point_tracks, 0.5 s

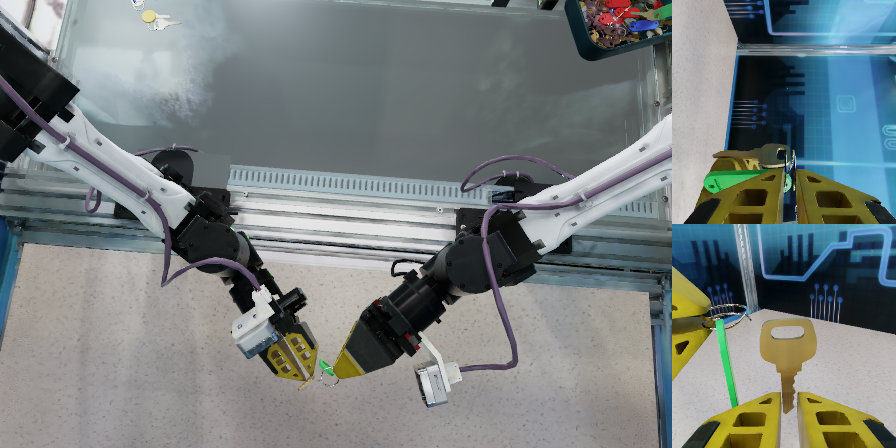R -40 182 538, 55 82 -16, -83 55 -6, 5. L 7 164 496, -77 63 -10, -2 -19 -98, 5. Camera 752, 0 -20 -98
0: (254.0, 288.9, 0.558)
1: (312.7, 363.8, 0.539)
2: (295.6, 375.5, 0.537)
10: (419.8, 299.0, 0.508)
11: (341.8, 368.3, 0.483)
12: (342.0, 365.2, 0.508)

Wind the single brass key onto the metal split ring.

0: (257.4, 286.2, 0.561)
1: (318.5, 357.9, 0.544)
2: (305.7, 367.8, 0.542)
10: (415.7, 290.0, 0.509)
11: (341.1, 362.5, 0.485)
12: (341.1, 360.3, 0.505)
